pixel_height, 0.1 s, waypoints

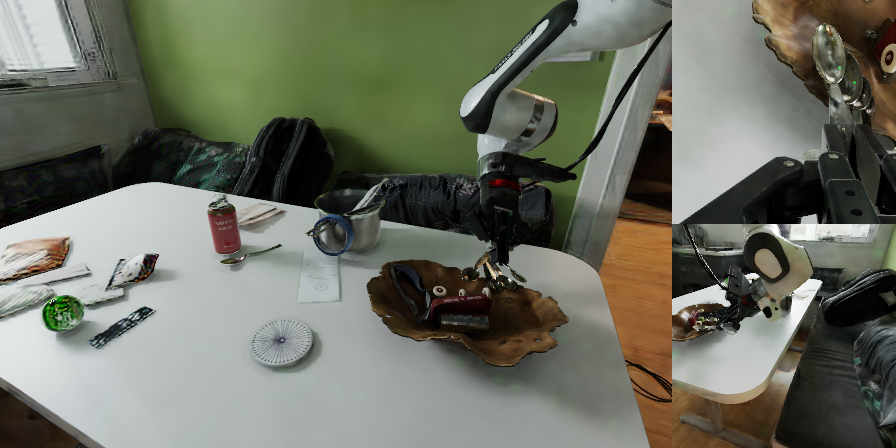R 302 362 583, -20 63 -75, -96 -29 2, 13. Camera 430, -2 43 90, 100 4 0

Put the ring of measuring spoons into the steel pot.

R506245098518500483487
